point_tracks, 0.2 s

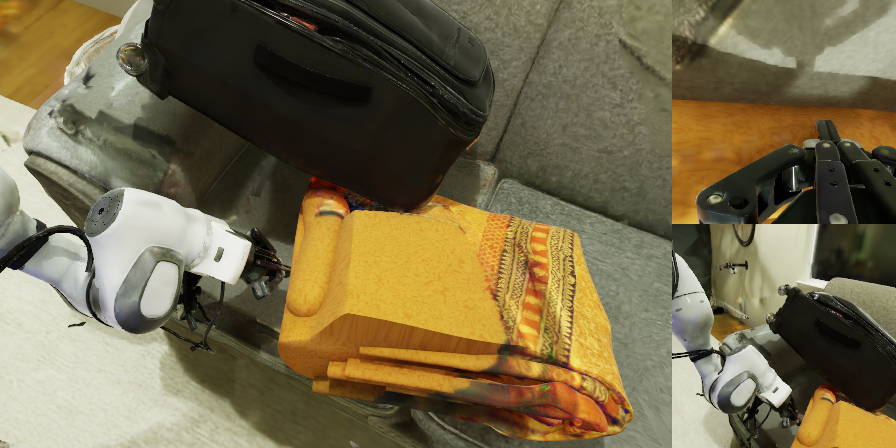R -88 84 862, 58 28 77, -25 -83 49, 0. Camera 840, 0 -52 -85
0: (236.3, 255.8, 0.770)
1: (287.3, 276.7, 0.857)
2: (285.0, 266.7, 0.867)

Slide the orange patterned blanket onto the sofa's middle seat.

0: (253.0, 267.5, 0.746)
1: (305.1, 288.7, 0.830)
2: (302.6, 278.4, 0.841)
